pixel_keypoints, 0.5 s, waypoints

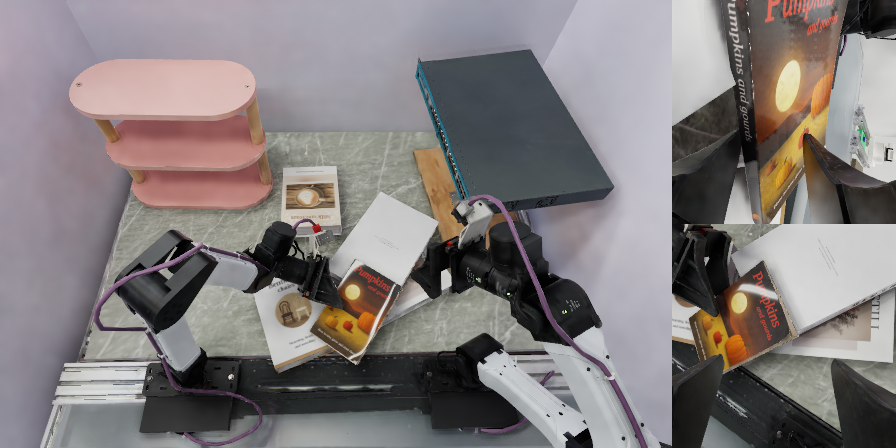R 184 79 768, -53 -26 81, 84 -30 46, 81. L 1 174 929, 92 32 21, 24 -7 -97, 48. Camera 966, 2 -52 -85

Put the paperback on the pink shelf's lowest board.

R649599500578575502614549498 L451586505504607508502606474
